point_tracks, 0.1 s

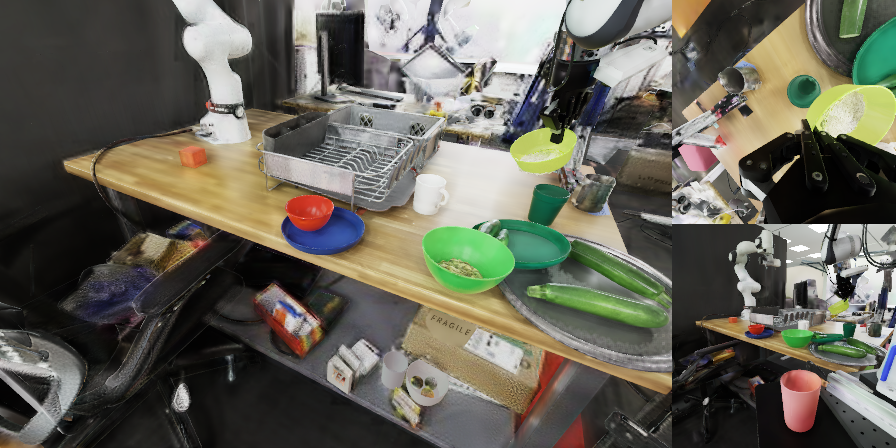R 482 -189 706, 19 73 65, -86 45 -25, 4. Camera 412, 3 -84 -53
0: (573.3, 80.6, 0.628)
1: (561.5, 134.8, 0.709)
2: (553.9, 139.1, 0.703)

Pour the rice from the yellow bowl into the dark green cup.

0: (582.1, 78.3, 0.630)
1: (575.8, 129.8, 0.710)
2: (569.3, 134.4, 0.706)
